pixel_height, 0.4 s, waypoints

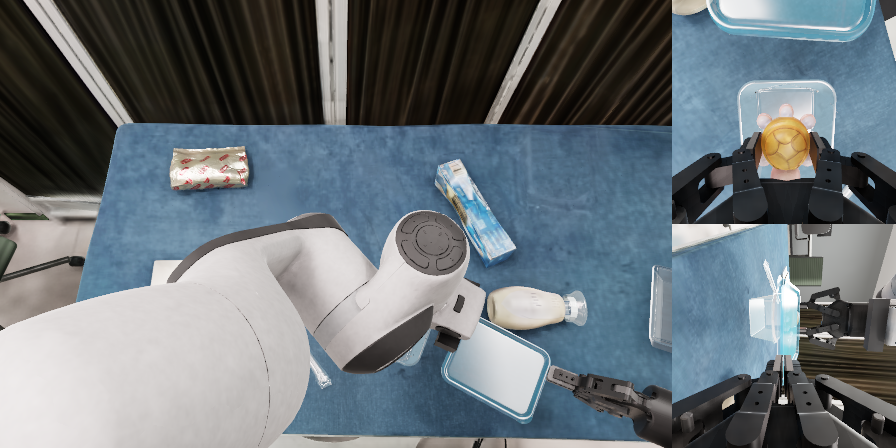R 317 743 73, -90 17 41, -15 -99 7, 2. L 85 754 164, 1 100 0, -42 0 -91, 42. Camera 855, -2 92 39, 100 2 0

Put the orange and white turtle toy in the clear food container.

R562378111500500500498 L396317102500500500460
